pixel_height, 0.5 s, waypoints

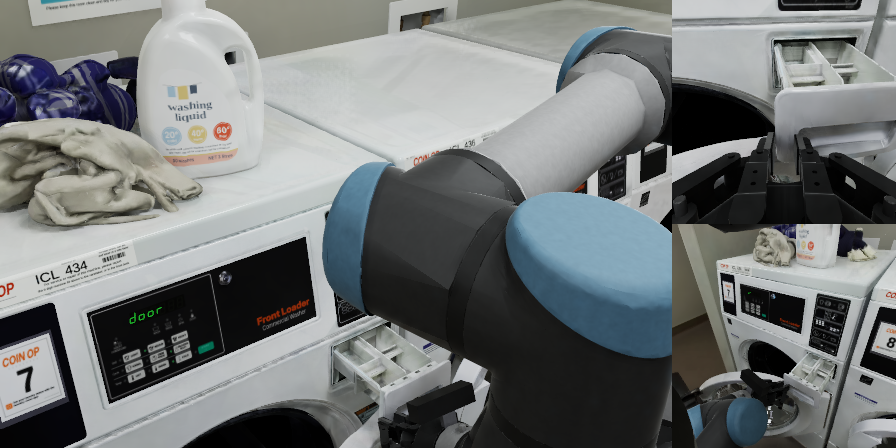R 87 767 844, -46 42 79, 86 0 50, 17. Camera 797, 0 46 89, 100 0 0

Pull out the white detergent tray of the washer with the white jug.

R402423045500500500564
